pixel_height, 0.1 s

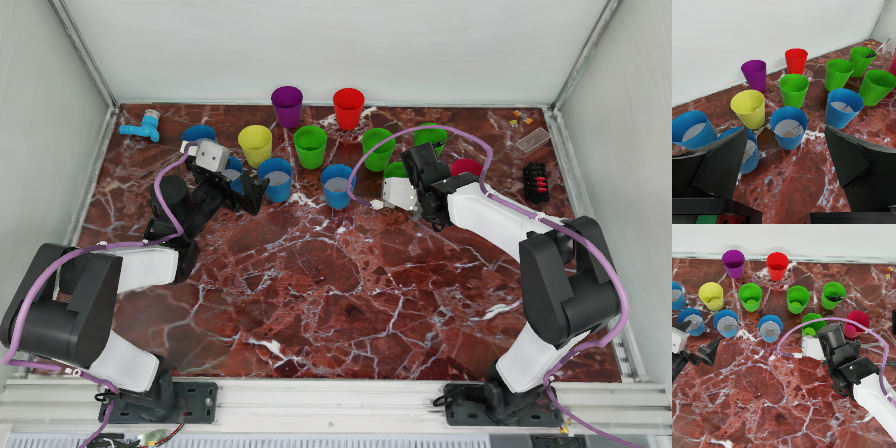R 252 809 550, 27 77 57, -6 61 -79, 8. L -173 749 573, 50 4 87, 87 -1 -50, 90. Camera 923, 0 86 52, 100 -1 0

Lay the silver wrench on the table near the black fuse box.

R468211059497503481492 L245171174500500500500
